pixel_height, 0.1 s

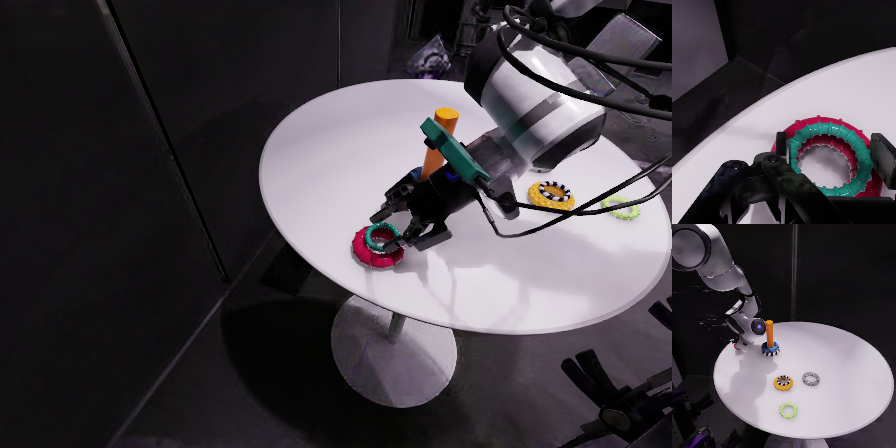R 81 416 371, -79 58 -21, -26 0 97, 63. Camera 464, 1 73 69, 100 -1 0

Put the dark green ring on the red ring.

R379234046500500500482
